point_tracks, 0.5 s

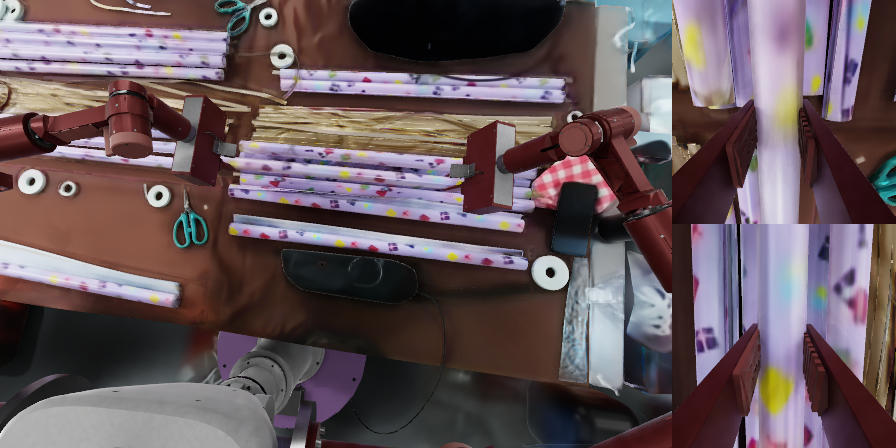R 261 -92 760, -28 10 95, 11 -98 14, 23. L -248 -146 794, 23 16 96, -11 98 -14, 23. Base. Camera 820, -5 -14 -99
0: (489.6, 169.6, 0.646)
1: (450.8, 192.4, 0.757)
2: (452.1, 173.9, 0.763)
10: (199.8, 141.8, 0.679)
11: (229.6, 170.8, 0.791)
12: (232.5, 153.3, 0.797)
base: (0.000, 0.000, 0.000)

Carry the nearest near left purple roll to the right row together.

0: (505.7, 170.2, 0.644)
1: (464.5, 191.8, 0.756)
2: (465.5, 175.3, 0.761)
10: (214.5, 142.2, 0.677)
11: (242.4, 170.1, 0.790)
12: (244.9, 154.7, 0.795)
